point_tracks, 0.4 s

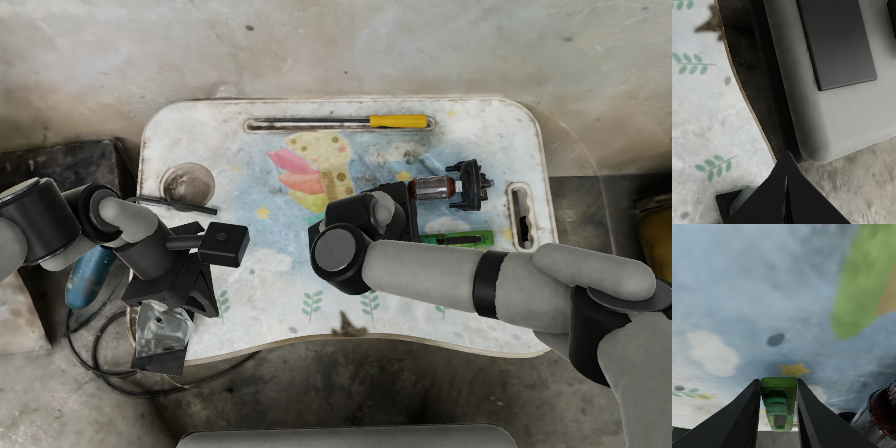R 101 25 927, 44 29 85, -8 -93 36, 23. L -146 99 775, 47 68 57, -20 71 -68, 0. Camera 894, 2 -35 -94
0: (375.8, 215.8, 0.825)
1: (411.4, 257.1, 0.919)
2: (407.8, 227.8, 0.935)
10: (143.0, 241.1, 0.707)
11: (206.0, 317.1, 0.768)
12: (211.7, 303.3, 0.782)

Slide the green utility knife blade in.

0: (374.7, 217.2, 0.831)
1: (409.8, 250.7, 0.929)
2: (408.2, 237.1, 0.936)
10: (142.7, 240.9, 0.707)
11: (205.7, 316.9, 0.768)
12: (211.4, 303.0, 0.782)
